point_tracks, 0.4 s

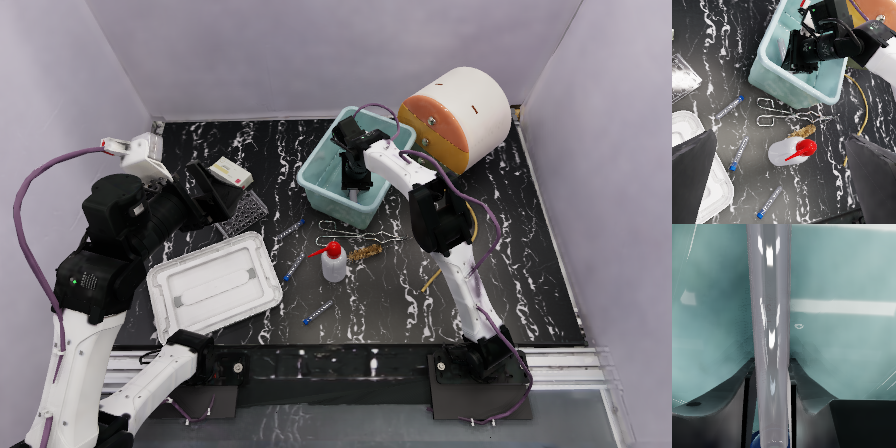R 45 -93 1126, -9 16 98, 100 0 9, 20. L -206 -51 699, 33 -61 72, 85 -14 -50, 90. Camera 949, -1 -50 -86
0: (358.7, 178.5, 1.008)
1: (345.1, 190.1, 1.124)
2: (359.4, 190.2, 1.127)
10: (171.6, 238.8, 0.612)
11: (238.6, 188.1, 0.671)
12: (193.2, 199.5, 0.726)

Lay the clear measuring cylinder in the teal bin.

0: (358.1, 175.8, 0.998)
1: (345.4, 186.9, 1.114)
2: (357.5, 186.9, 1.118)
10: (171.6, 238.8, 0.612)
11: (238.5, 188.1, 0.671)
12: (193.1, 199.4, 0.726)
